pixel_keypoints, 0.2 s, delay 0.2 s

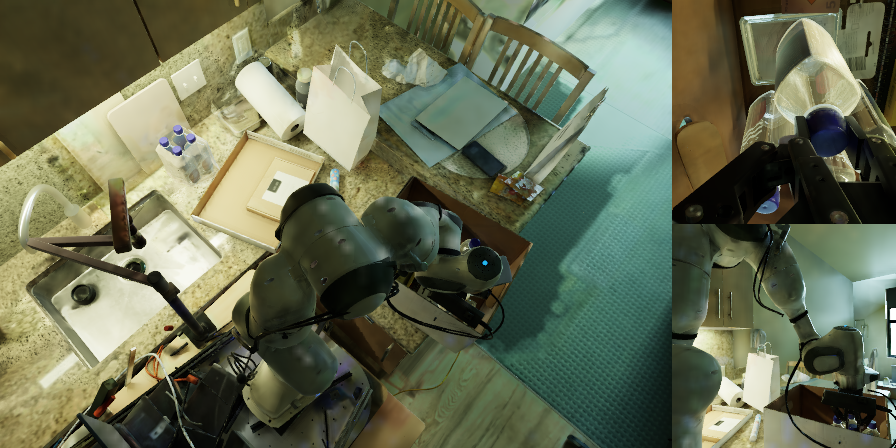R 349 169 1214, 14 26 96, -80 -54 26, 30. Camera 1489, 1 -46 -89

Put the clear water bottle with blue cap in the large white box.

R635579505641600501615575508
